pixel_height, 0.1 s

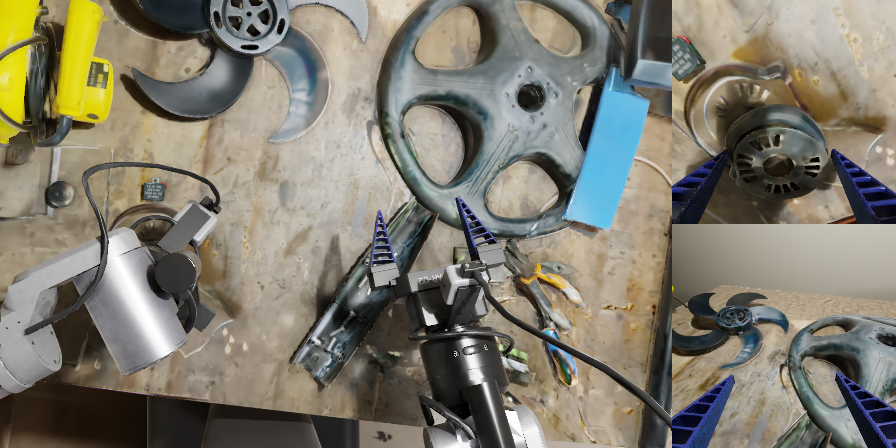R 220 707 38, -17 28 95, 98 1 17, 103. L -110 828 -50, 2 100 4, 80 1 -60, 103. Camera 861, 16 99 3, 99 -16 0

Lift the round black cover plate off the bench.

L156287033500500500496
